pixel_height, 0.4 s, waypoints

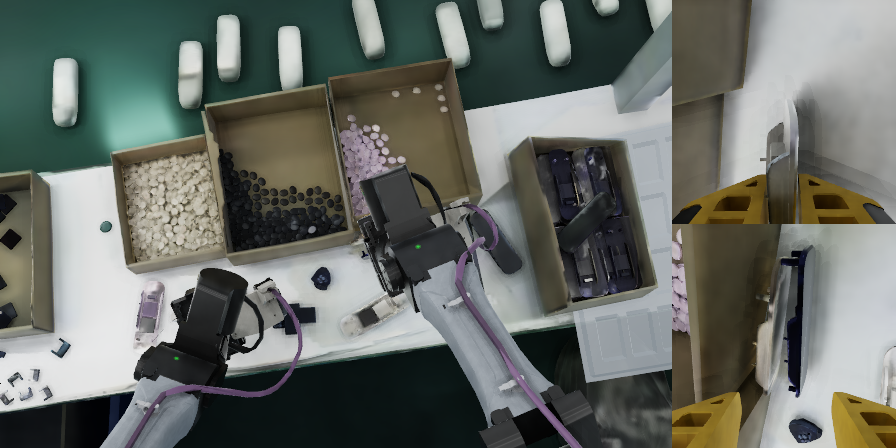R 67 1037 223, -12 95 27, 37 30 -88, 42. L -166 1082 154, -6 87 50, 35 48 -80, 9. Camera 1107, 0 97 24, 100 0 0

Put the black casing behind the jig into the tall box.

R382247055500500500483 L214302025500500500491
